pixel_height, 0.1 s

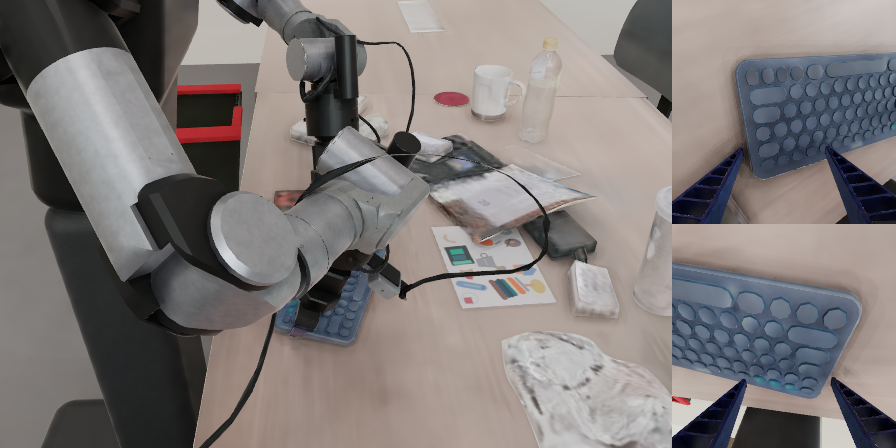R -57 622 675, -28 93 25, -15 21 -97, 85. L -5 618 876, 8 92 -39, -32 -34 -88, 85. Camera 647, -1 57 82, 100 1 0

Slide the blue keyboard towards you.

R304303026500500500499 L336229030500501500499
